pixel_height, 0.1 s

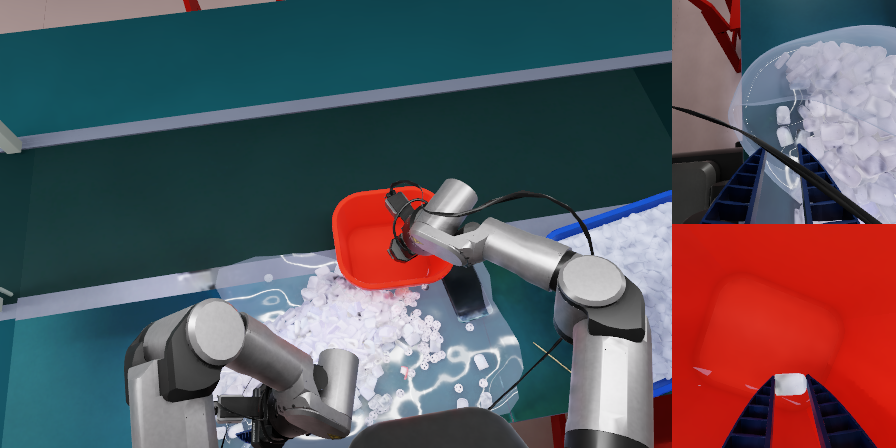R 160 1037 422, -9 97 22, 87 -4 50, 30. L -175 1008 56, -63 77 -10, -8 7 99, 30. Camera 1102, 0 91 42, 100 0 0

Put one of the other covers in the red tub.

R400252023502515504493 L243424094500500500499
